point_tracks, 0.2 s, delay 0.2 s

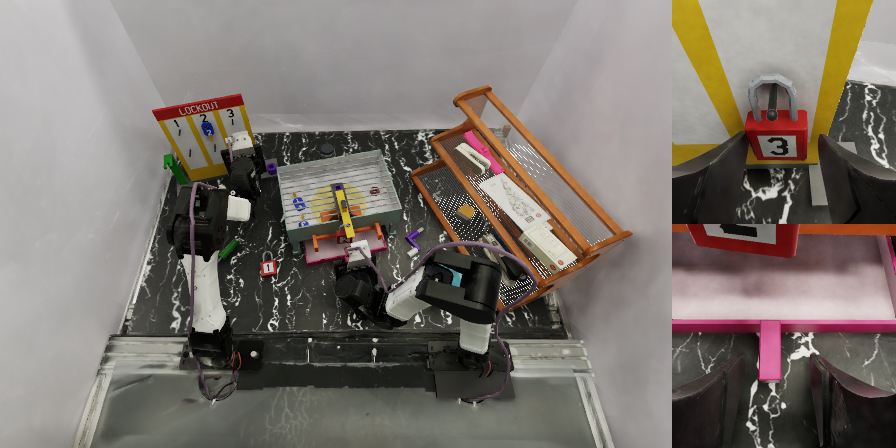R 45 115 1031, -17 -61 77, 98 -19 6, 53. L -279 -211 1133, -25 -79 55, 97 -22 12, 57. Camera 962, -2 -51 -86
0: (361.8, 298.3, 0.938)
1: (339.4, 267.9, 1.028)
2: (365.2, 262.7, 1.033)
10: (249.7, 183.9, 1.067)
11: (257.4, 152.7, 1.138)
12: (232.3, 157.7, 1.128)

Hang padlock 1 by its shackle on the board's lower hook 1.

0: (361.1, 298.5, 0.935)
1: (335.3, 268.7, 1.023)
2: (366.2, 262.2, 1.031)
10: (249.7, 183.9, 1.066)
11: (258.0, 152.6, 1.138)
12: (231.8, 157.8, 1.128)
